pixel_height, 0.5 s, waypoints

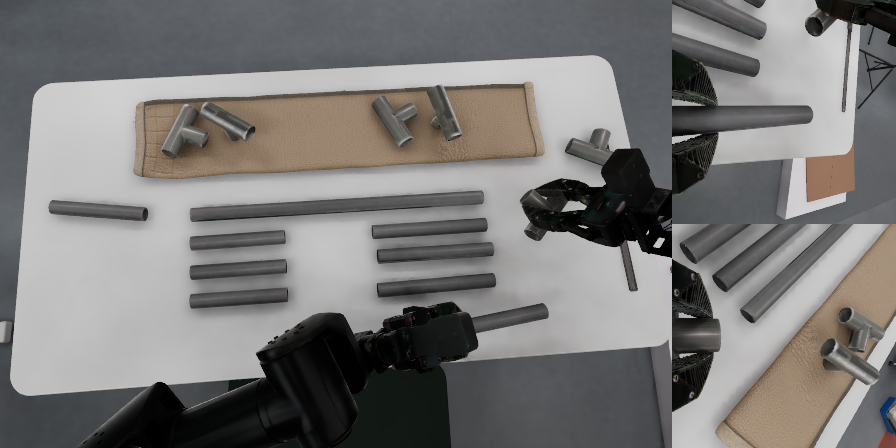R 372 765 219, -46 80 39, 65 0 76, 32. L 231 767 -3, 74 66 13, 20 -4 -98, 26. Camera 842, 3 97 22, 100 -3 0

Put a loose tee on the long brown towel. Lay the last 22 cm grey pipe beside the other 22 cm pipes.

R515143079507557505468 L438320066518508503474
